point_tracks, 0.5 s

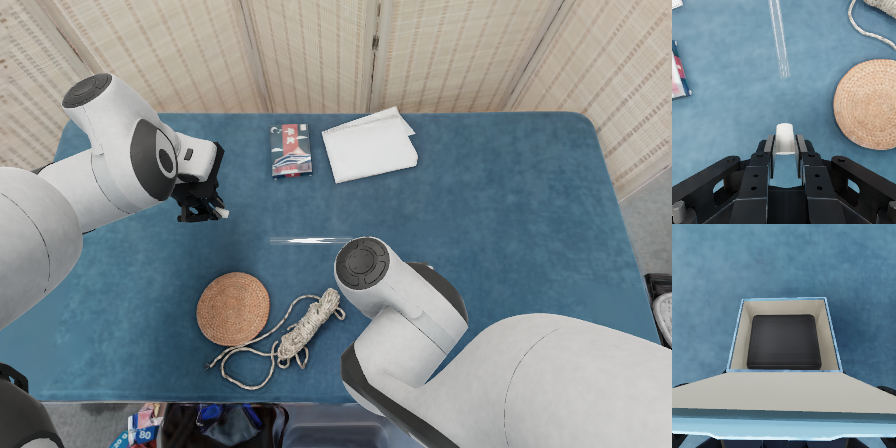R 111 169 770, 24 38 89, 3 92 -39, 67. L -241 -31 782, 22 42 88, -15 91 -39, 18. Camera 858, -1 -39 -92
0: (384.6, 298.0, 0.663)
1: (390.9, 289.0, 0.787)
2: (394.8, 333.5, 0.753)
10: (180.3, 176.4, 0.676)
11: (211.9, 216.6, 0.774)
12: (217.0, 199.7, 0.789)

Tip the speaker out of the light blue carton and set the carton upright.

0: (434.1, 293.8, 0.661)
1: (409.6, 297.0, 0.778)
2: (413.3, 320.9, 0.760)
10: (180.3, 176.4, 0.676)
11: (213.1, 212.6, 0.778)
12: (215.8, 203.6, 0.786)
